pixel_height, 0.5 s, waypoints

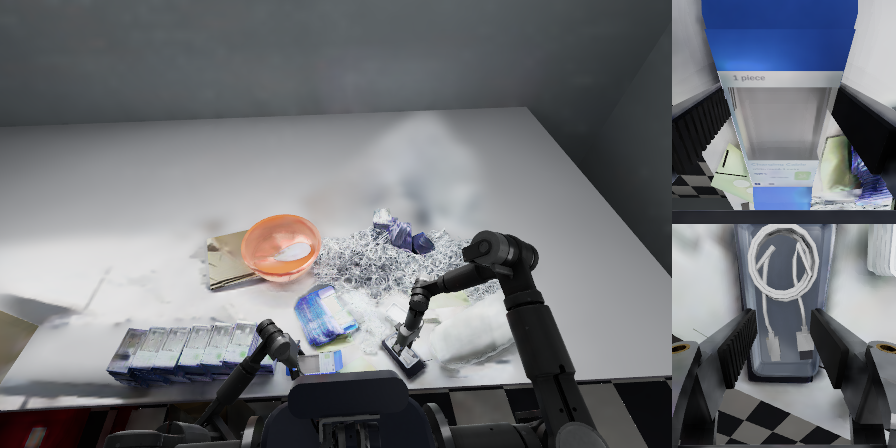R 237 1237 502, 0 100 0, 81 0 59, 43. L -131 1270 455, 24 97 2, -9 0 100, 69. Camera 1280, -1 74 67, 100 1 0

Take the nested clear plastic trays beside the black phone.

R403349043500500500495 L302366010500500501506
